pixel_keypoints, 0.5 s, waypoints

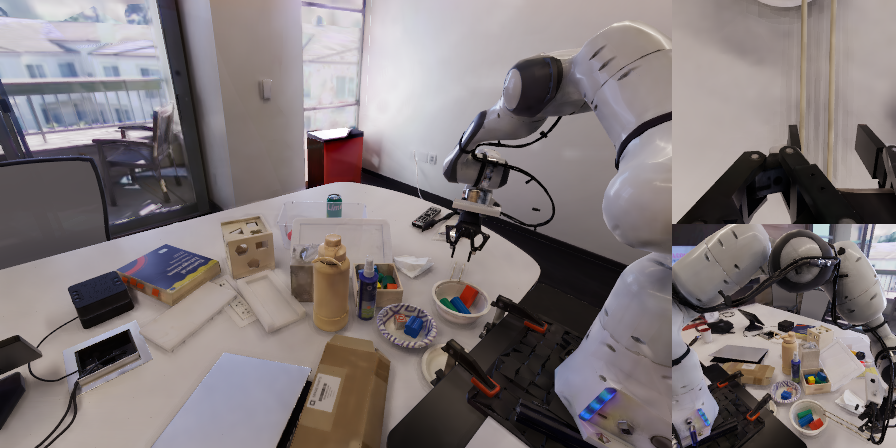R 406 107 1063, -23 97 6, -89 -23 39, 46. Camera 655, 2 -88 -47

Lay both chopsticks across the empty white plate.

R630513501633571500610561503
